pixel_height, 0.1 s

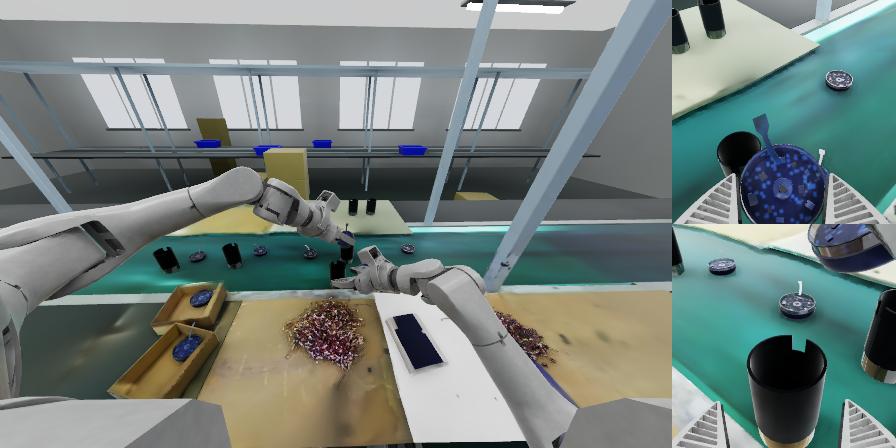R 30 512 508, -55 58 60, 74 1 67, 86. L 31 381 563, 46 67 58, 78 0 -63, 64. Base. Camera 573, 0 50 87, 100 0 0

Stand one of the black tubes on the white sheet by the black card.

R342276059500500500502 L344239192500500500460 B500500500
